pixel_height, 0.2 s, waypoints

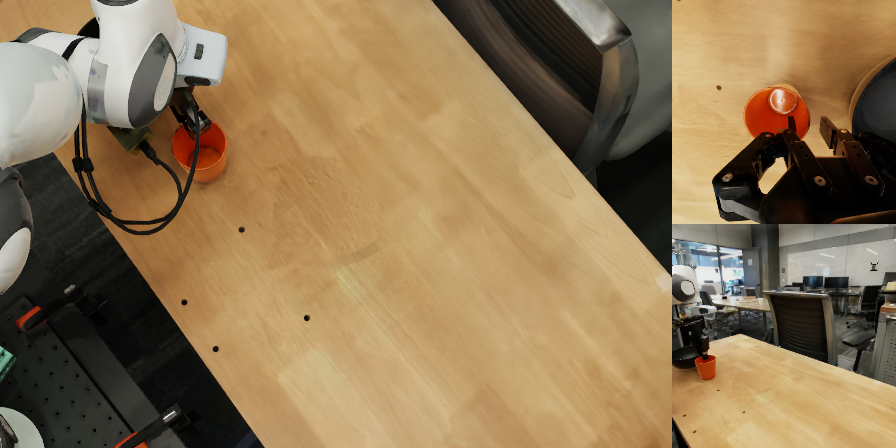R -205 1395 572, 9 99 -8, -61 12 79, 32. Camera 1478, 0 96 29, 100 0 0

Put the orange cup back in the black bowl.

R176113121498500502499
